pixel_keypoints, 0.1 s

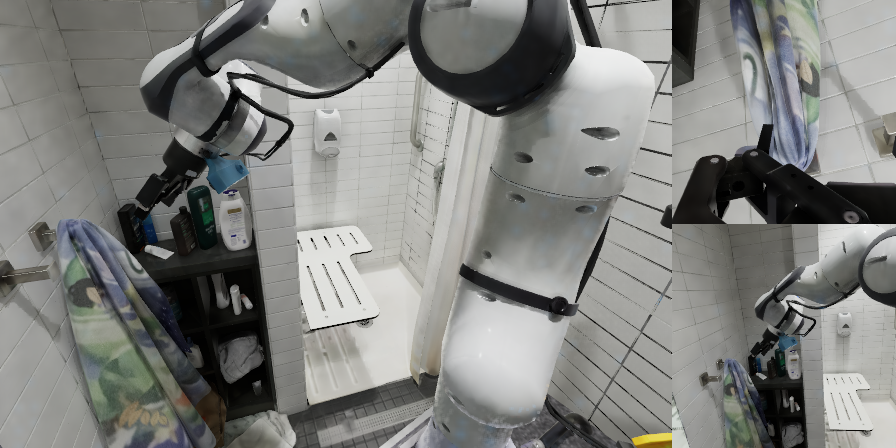R -373 -27 675, -63 72 30, -7 33 -94, 85. Camera 654, 0 -88 -47

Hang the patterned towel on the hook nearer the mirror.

R316418559292465532270492543
